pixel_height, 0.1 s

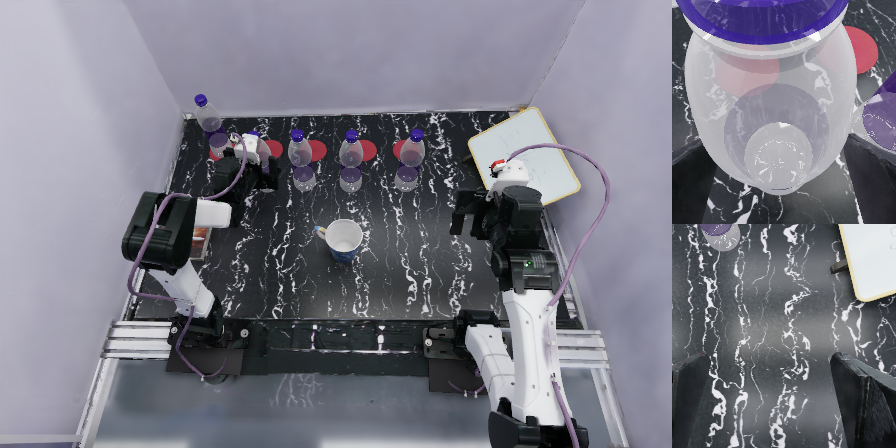R 284 710 424, 3 51 86, 100 0 -3, 91. L -234 854 678, 25 26 93, 97 0 -26, 90. Camera 958, -3 87 49, 100 3 0

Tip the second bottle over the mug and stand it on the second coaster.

R479213248 L262160114504498500501
